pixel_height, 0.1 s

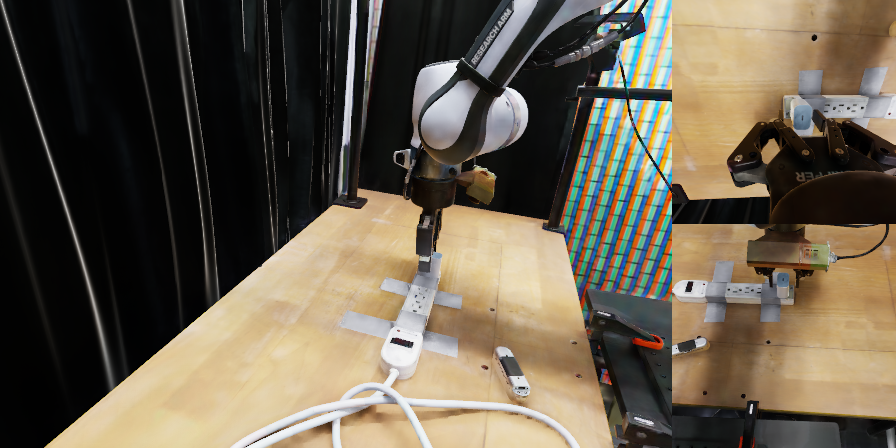R 188 371 702, 6 100 -2, -35 0 -94, 56. Camera 426, 2 40 92, 100 -4 0

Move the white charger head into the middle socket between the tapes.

R429261055500500499501
